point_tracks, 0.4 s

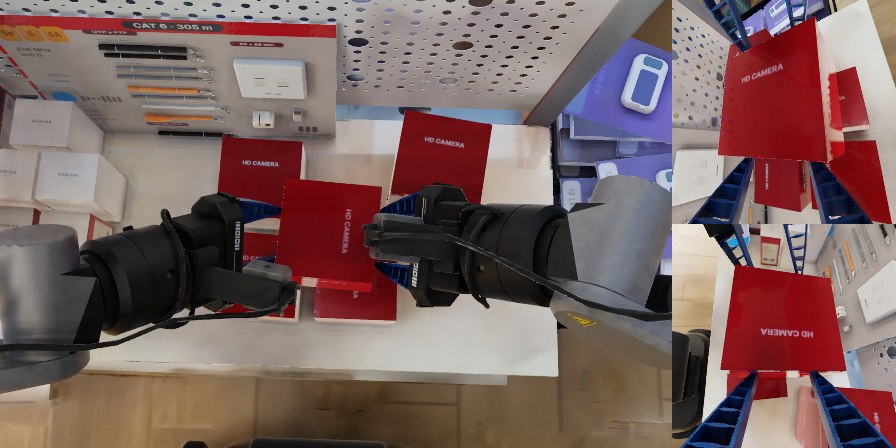R 54 17 772, -61 -4 79, 9 -100 2, 51. L -71 12 783, 64 -20 74, -7 94 32, 51. Camera 994, 0 -19 -98
0: (466.4, 246.0, 0.677)
1: (382.1, 270.9, 0.772)
2: (387.6, 207.3, 0.773)
10: (188.1, 260.5, 0.694)
11: (272.1, 263.8, 0.794)
12: (274.6, 204.8, 0.771)

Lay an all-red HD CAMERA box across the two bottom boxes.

0: (445.1, 259.3, 0.691)
1: (365.8, 283.0, 0.786)
2: (369.8, 221.2, 0.788)
10: (181.4, 276.1, 0.712)
11: (268.3, 277.1, 0.808)
12: (269.7, 220.5, 0.785)
